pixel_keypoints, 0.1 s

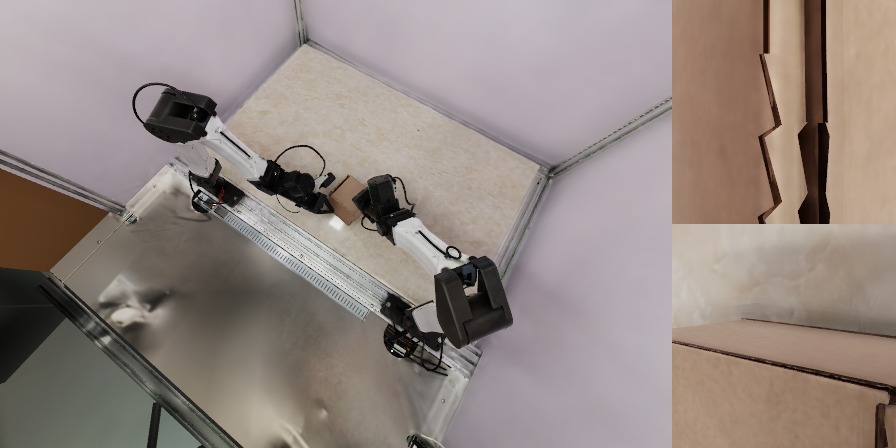R 80 -83 806, -30 -34 89, 59 67 45, 0. L -20 -48 842, 73 34 60, 55 23 -80, 0. Camera 819, 0 -30 -96

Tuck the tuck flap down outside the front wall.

R541478503523462504526468504 L468455500498478498495476498
